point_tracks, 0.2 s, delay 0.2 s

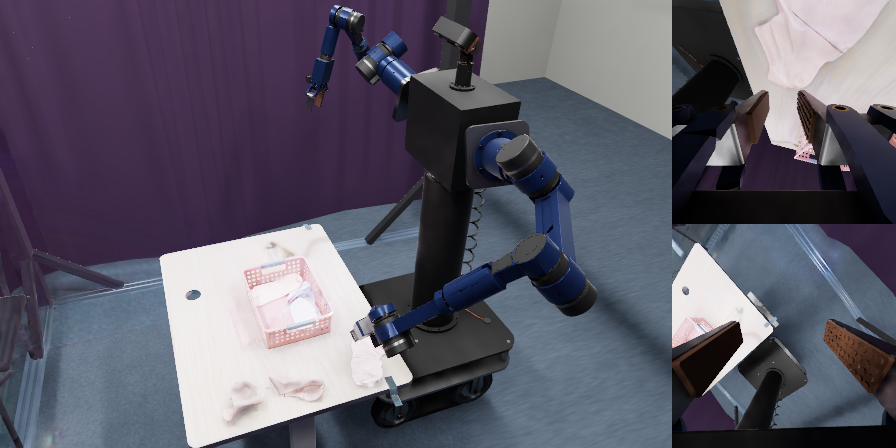R -82 -416 1931, -26 84 48, 35 -38 85, 75. L 83 296 1476, -5 32 95, -90 40 -18, 29. Camera 1159, 0 -83 -56
0: (321.2, 76.1, 1.874)
1: (307.9, 111.2, 1.891)
2: (318.2, 105.9, 1.972)
10: (371.1, 325.6, 1.363)
11: (358.2, 335.6, 1.472)
12: (374.0, 327.8, 1.481)

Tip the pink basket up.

10: (348.5, 331.6, 1.368)
11: (336.6, 336.2, 1.481)
12: (344.6, 319.4, 1.490)
